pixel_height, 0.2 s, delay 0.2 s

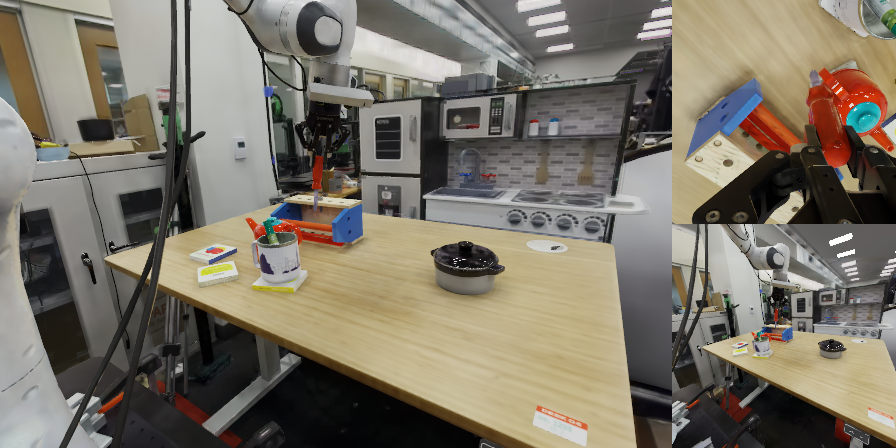R -49 91 831, -20 97 12, -94 -16 -28, 24. Camera 348, -2 29 96, 100 6 0

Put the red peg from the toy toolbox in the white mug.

R300165260504499511476
